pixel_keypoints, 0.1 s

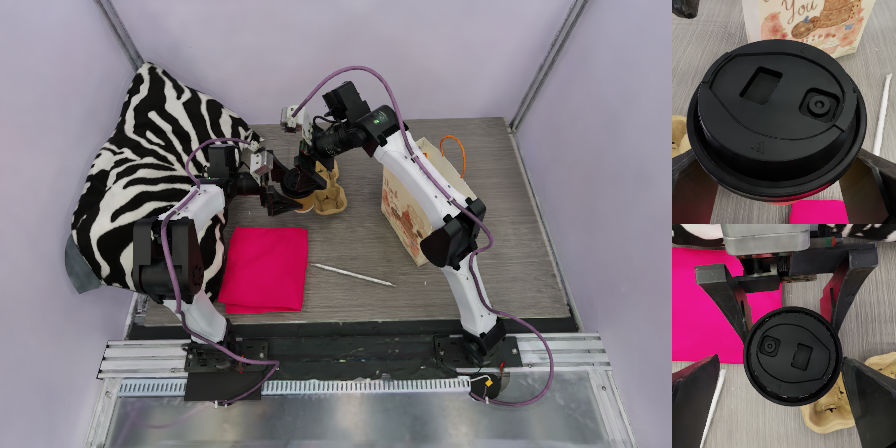R -82 -125 848, -83 27 48, 1 -86 51, 86. L -99 -84 934, 99 -4 11, 9 86 -51, 77. Camera 952, -3 -50 -87

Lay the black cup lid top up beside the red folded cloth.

R504396525460451524464395525 L414453500462472502461430498
